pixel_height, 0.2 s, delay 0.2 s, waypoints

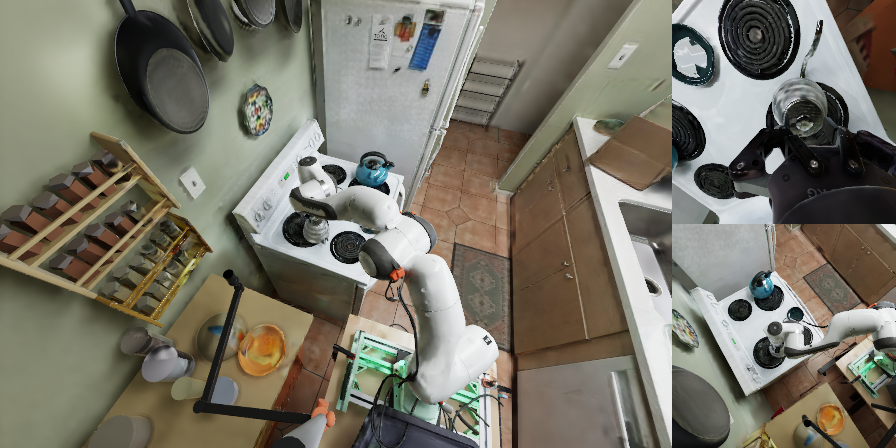R -99 949 701, 2 100 -1, -84 1 -54, 56. Camera 1093, 0 82 57, 100 0 0

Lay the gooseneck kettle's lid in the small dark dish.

R315219130502500501499
